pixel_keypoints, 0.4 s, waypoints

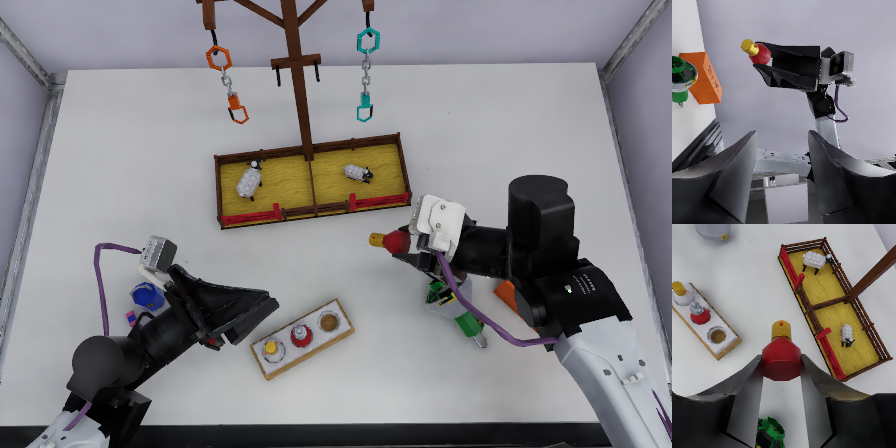R 90 26 700, -87 -14 48, 24 -96 16, 32. L -96 94 668, 79 -61 11, -13 -33 -94, 46. Camera 899, -2 -37 -93

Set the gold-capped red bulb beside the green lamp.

R682505552625526621626507614 L349701507422607518433624509
